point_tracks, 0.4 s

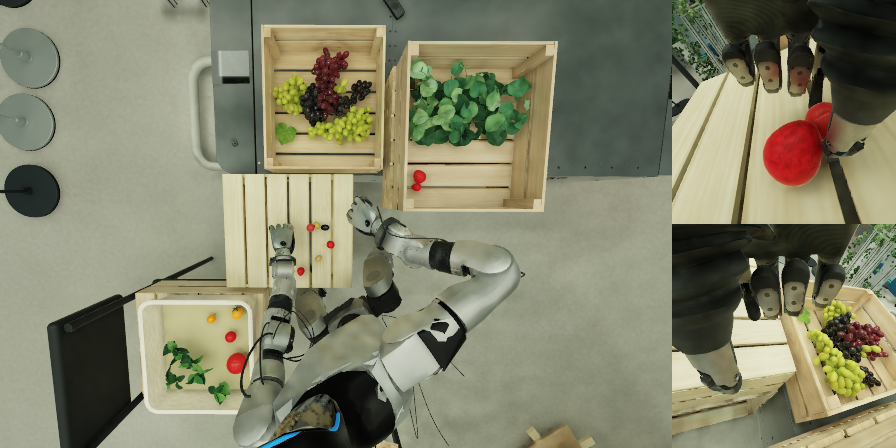R 79 -27 713, 14 -2 99, -89 -43 12, 57, tips -15 57 143, -14 134 146, -20 81 88, -31 82 80, -48 89 77. L -161 42 869, 1 0 100, -11 -99 1, 36, tips 5 68 142, 4 120 143, 11 84 89, 24 88 82, 39 94 78. Camera 987, 0 10 -99
0: (363.2, 213.3, 0.594)
1: (377.9, 220.4, 0.708)
2: (352.3, 208.3, 0.718)
3: (-0.015, 0.057, 0.143)
4: (-0.014, 0.134, 0.146)
5: (-0.020, 0.081, 0.088)
6: (-0.031, 0.082, 0.080)
7: (-0.048, 0.089, 0.077)
10: (279.4, 238.5, 0.749)
11: (286.6, 228.2, 0.869)
12: (288.5, 245.1, 0.869)
13: (0.005, 0.068, 0.142)
14: (0.004, 0.120, 0.143)
15: (0.011, 0.084, 0.089)
16: (0.024, 0.088, 0.082)
17: (0.039, 0.094, 0.078)

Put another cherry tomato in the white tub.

0: (363.1, 213.4, 0.594)
1: (378.3, 220.6, 0.708)
2: (351.9, 208.1, 0.718)
3: (-0.016, 0.057, 0.143)
10: (279.4, 238.5, 0.749)
11: (287.4, 233.7, 0.869)
12: (288.0, 239.7, 0.869)
13: (0.007, 0.073, 0.141)
14: (0.005, 0.115, 0.142)
